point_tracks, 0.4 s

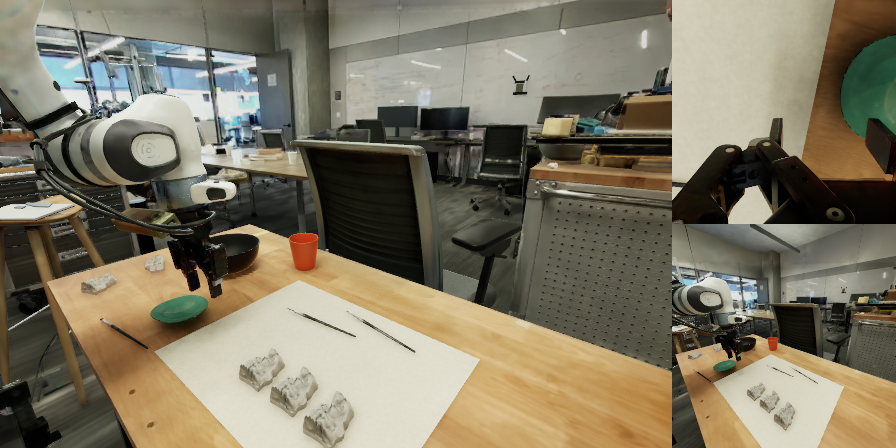R -251 126 639, 10 96 28, -84 -7 54, 60. Camera 387, -2 -95 -31
0: (191.6, 230.1, 0.606)
1: (218.5, 293.4, 0.617)
2: (192.6, 285.9, 0.660)

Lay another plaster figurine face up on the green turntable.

0: (124.2, 218.0, 0.696)
1: (156.5, 269.6, 0.722)
2: (134.2, 266.3, 0.758)
